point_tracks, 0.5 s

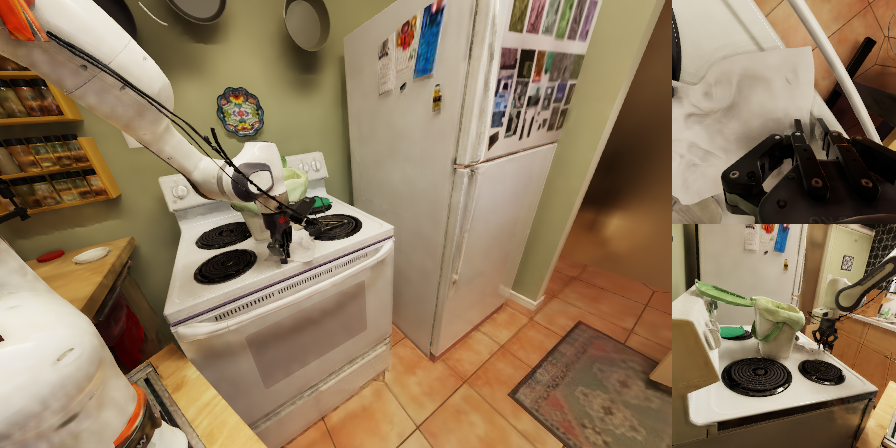R -159 107 683, 9 90 43, -15 44 -89, 23. Camera 392, -9 -90 -43
0: (277.8, 223.7, 0.632)
1: (288.1, 254.1, 0.702)
2: (283.2, 262.0, 0.664)

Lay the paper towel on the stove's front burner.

0: (278.3, 224.1, 0.638)
1: (287.1, 256.5, 0.697)
2: (284.8, 260.0, 0.680)
